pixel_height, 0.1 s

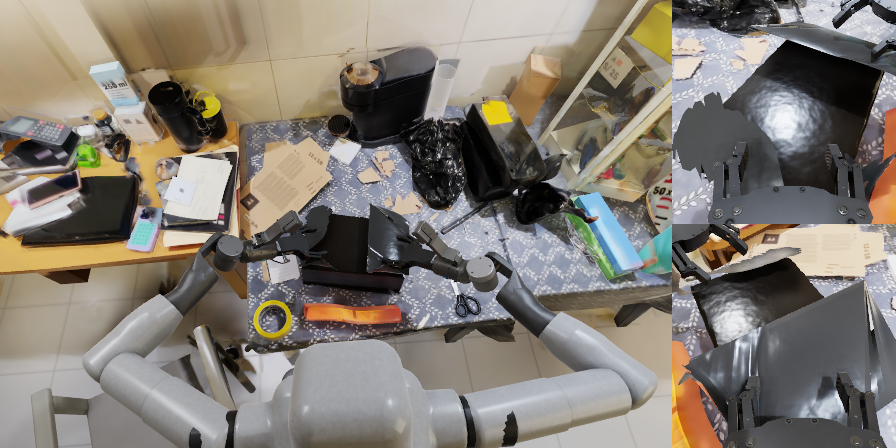R 145 1025 432, -72 51 48, 56 0 83, 71. L -63 1021 455, 80 49 34, 39 -1 -92, 72. Camera 1187, -1 89 45, 100 1 0

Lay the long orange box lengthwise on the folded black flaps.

R391250149499500498501 L320243152498500505501
